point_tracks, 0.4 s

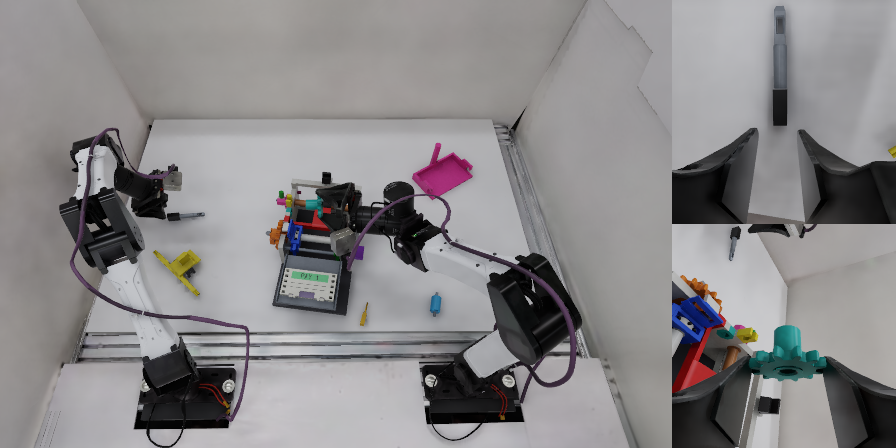R -32 -39 876, -97 -9 22, -6 -80 -60, 56. L -457 -40 1076, 50 35 79, 19 85 -49, 34. Camera 946, 0 -53 -85
0: (376.6, 210.6, 0.850)
1: (322.8, 220.1, 0.899)
2: (319.8, 191.2, 0.854)
10: (122.0, 190.4, 0.981)
11: (163.4, 217.7, 1.063)
12: (163.8, 200.7, 1.090)

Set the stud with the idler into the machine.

0: (376.6, 210.7, 0.850)
1: (322.0, 212.6, 0.887)
2: (320.7, 199.4, 0.866)
10: (130.6, 195.0, 1.003)
11: (170.4, 221.9, 1.084)
12: (170.5, 205.5, 1.112)
